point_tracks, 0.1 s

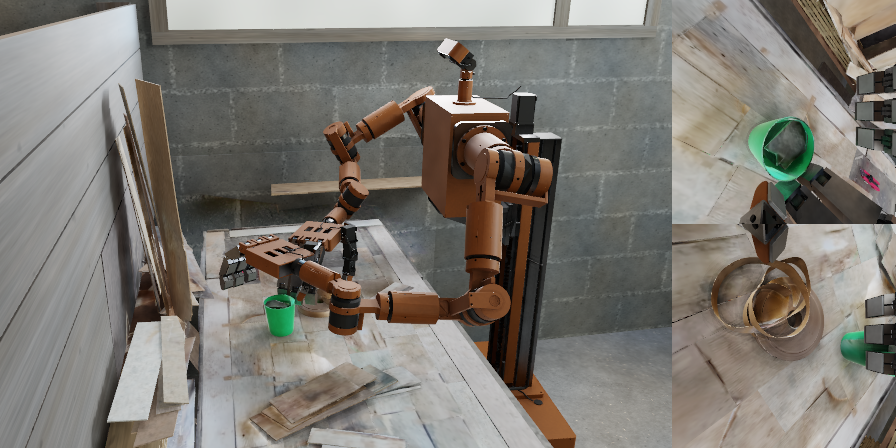R -14 170 1834, 21 91 36, 92 -31 25, 114, tips -129 -32 146, -224 -160 110, -202 -193 106, -174 -219 95. L -140 178 1683, 11 93 36, -99 11 1, 115, tips -133 41 141, -208 171 111, -183 202 108, -153 225 98. Camera 851, 0 -94 -34
0: (321.6, 246.1, 1.791)
1: (308.9, 292.5, 1.817)
2: (352.7, 276.4, 1.851)
3: (-0.129, -0.032, 0.146)
4: (-0.224, -0.160, 0.110)
5: (-0.202, -0.193, 0.106)
6: (-0.174, -0.219, 0.095)
10: (275.2, 250.7, 1.640)
11: (255.8, 295.9, 1.684)
12: (307.7, 290.2, 1.683)
13: (-0.133, 0.041, 0.141)
14: (-0.208, 0.171, 0.111)
15: (-0.183, 0.202, 0.108)
16: (-0.153, 0.225, 0.098)

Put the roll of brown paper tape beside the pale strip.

0: (322.1, 246.0, 1.791)
1: (308.0, 291.7, 1.820)
2: (352.5, 277.2, 1.850)
3: (-0.128, -0.032, 0.146)
5: (-0.203, -0.194, 0.106)
6: (-0.174, -0.219, 0.094)
10: (275.1, 250.7, 1.640)
11: (255.8, 295.9, 1.684)
12: (307.6, 290.3, 1.682)
14: (-0.207, 0.170, 0.111)
15: (-0.183, 0.201, 0.109)
16: (-0.152, 0.224, 0.098)
